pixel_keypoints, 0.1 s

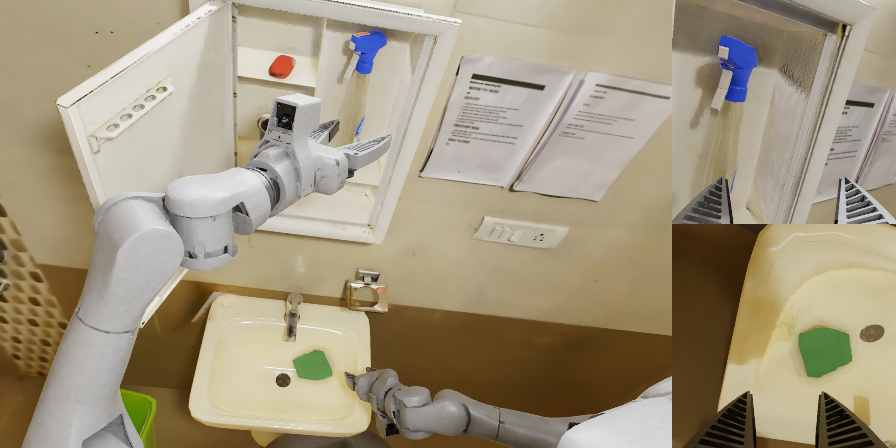R 59 395 1246, -29 7 96, -95 11 -29, 51. L 37 -140 741, 52 -40 75, 85 32 -42, 84. Camera 1257, 16 -64 -75

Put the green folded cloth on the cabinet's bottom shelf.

R539741500534719499510727501 L481378486549364506487333490
